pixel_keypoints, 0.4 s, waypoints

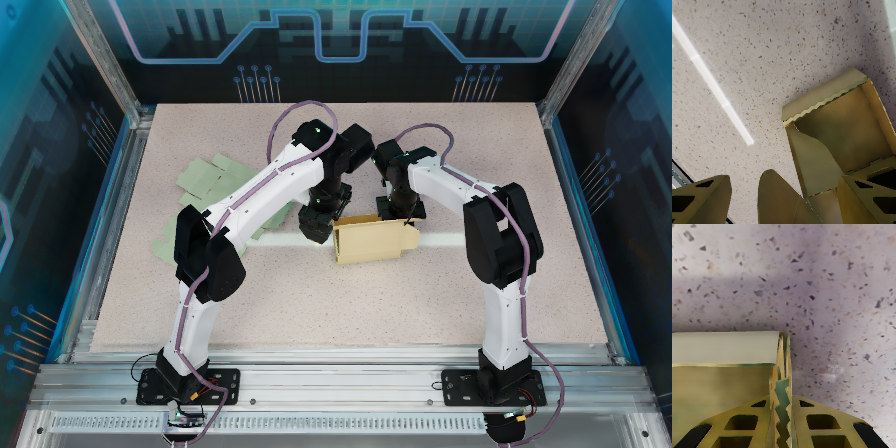R 141 4 1053, -1 46 89, 99 -10 6, 6. L -20 0 904, -1 50 86, 42 -78 46, 55. Camera 946, 0 -50 -86

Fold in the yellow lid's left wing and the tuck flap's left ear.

R567464500555503500563502500 L490450500497481498482521501
